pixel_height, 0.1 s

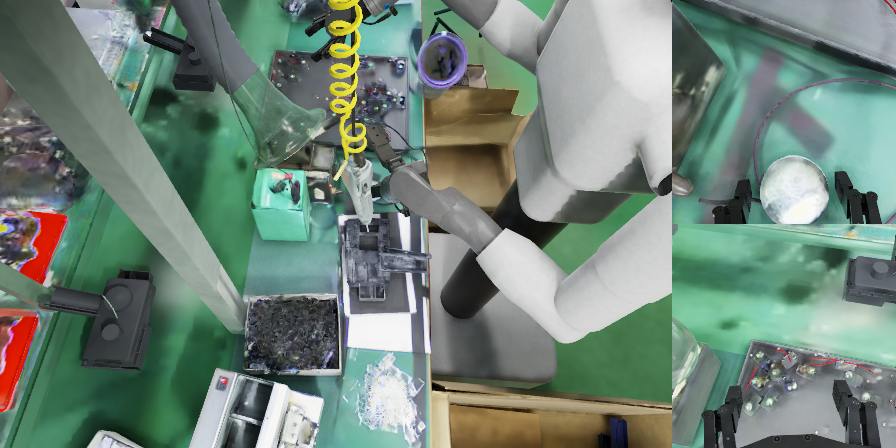R -46 672 784, -80 57 -17, -20 1 98, 72. L 91 890 548, -21 84 50, 93 0 38, 68. Camera 893, 0 89 46, 100 0 0

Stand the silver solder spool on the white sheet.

L373189003500500501495
